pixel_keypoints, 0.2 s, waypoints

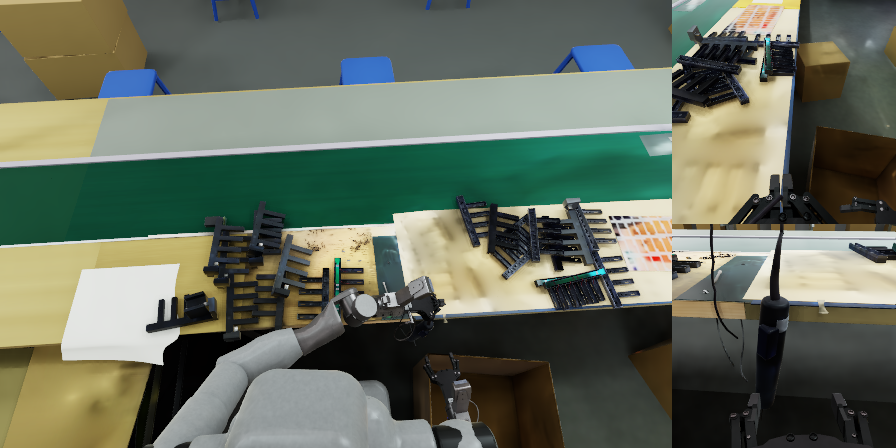R 322 420 1194, -14 -71 69, 99 -13 6, 69. L 296 222 1076, 92 4 39, 17 85 -50, 2. Camera 1203, -2 -48 -87

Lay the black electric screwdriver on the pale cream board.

R616759500587703500617697500 L570614497607614498605607494
